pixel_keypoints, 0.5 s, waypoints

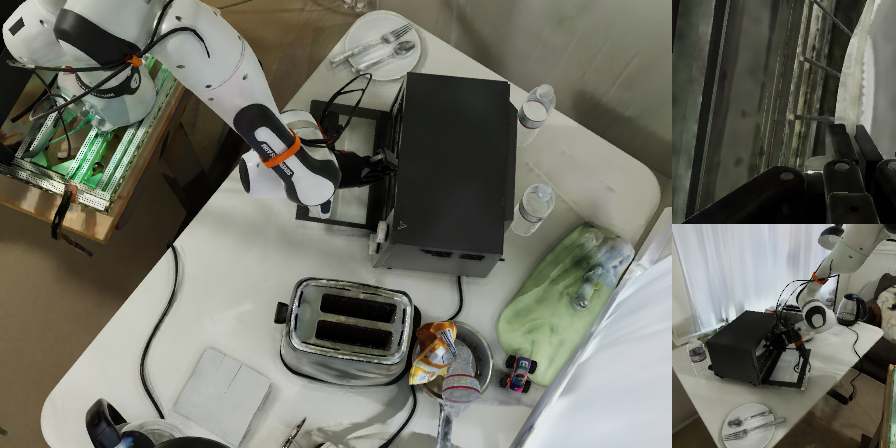R 135 -116 1447, 88 -9 46, 40 -37 -84, 5. Camera 1449, 0 -31 -95

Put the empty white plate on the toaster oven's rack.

R509420494556421498565410491
